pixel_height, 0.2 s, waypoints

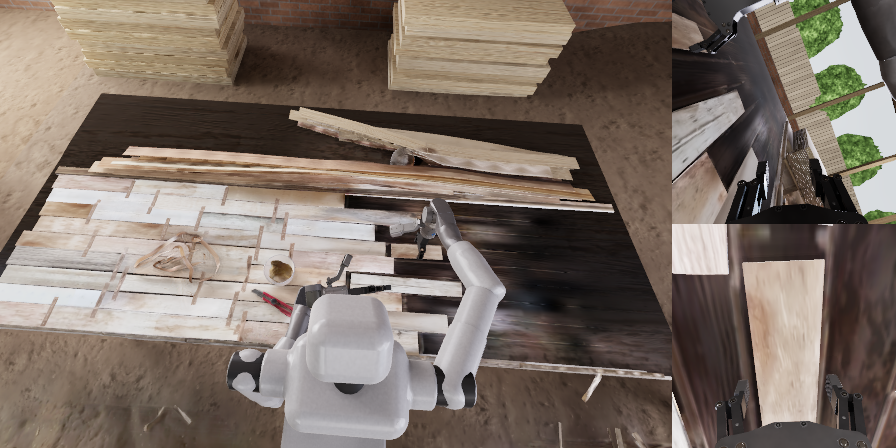R 365 1230 621, -1 100 0, 4 0 100, 72. L 205 1136 419, 99 0 14, 4 -95 -31, 41. Camera 1256, 2 86 51, 100 -2 0

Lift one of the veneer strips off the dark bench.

R418249022500500500500 L386288119500500500499
